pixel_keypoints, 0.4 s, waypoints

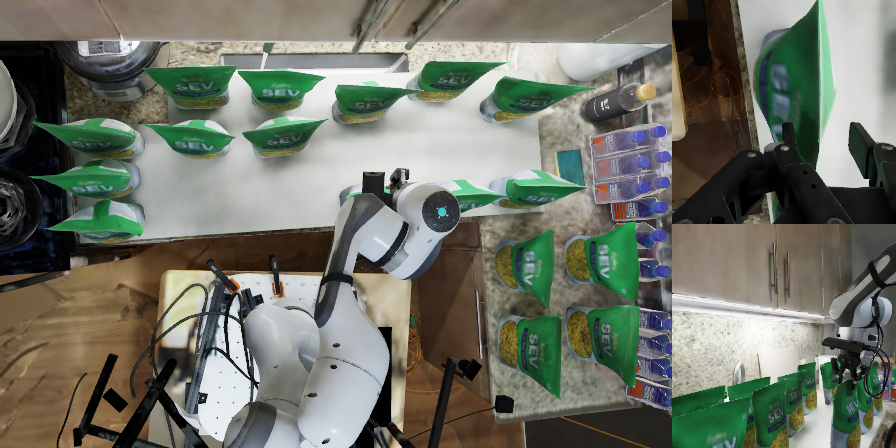R 124 -58 1285, -15 -11 98, 5 -99 -11, 44. Camera 1520, 17 -2 -99

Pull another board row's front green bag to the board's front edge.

R575468440558491446559434445
